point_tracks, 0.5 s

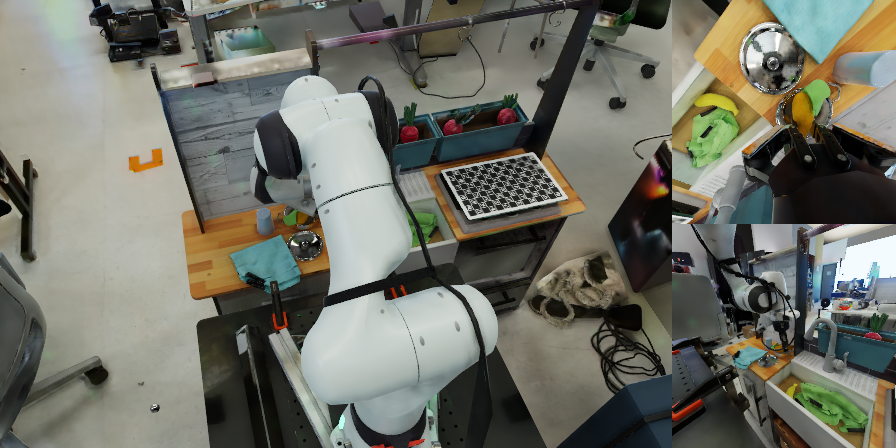R -84 -44 1469, -3 51 86, -90 -39 19, 23. Camera 1166, 0 -62 -79
0: (304.8, 183.2, 1.366)
1: (312.4, 211.1, 1.465)
2: (298.6, 205.2, 1.473)

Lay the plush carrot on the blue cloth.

0: (294.1, 181.8, 1.303)
1: (299.3, 209.4, 1.404)
2: (292.6, 206.6, 1.408)
